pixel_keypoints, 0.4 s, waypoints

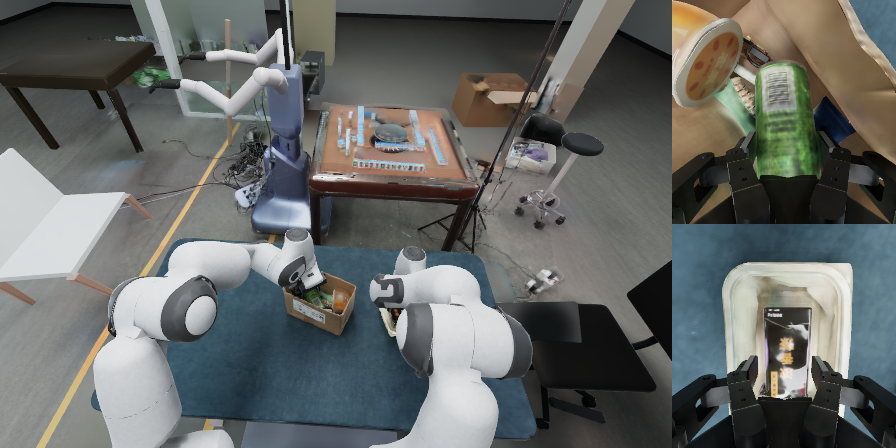R 231 313 1174, -1 69 73, -97 16 -17, 53. L -101 261 1175, 5 70 71, -87 38 -31, 55. Camera 1125, 3 -69 -73

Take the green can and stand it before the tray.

R569585423570607435551612431 L470571485470602491477596481
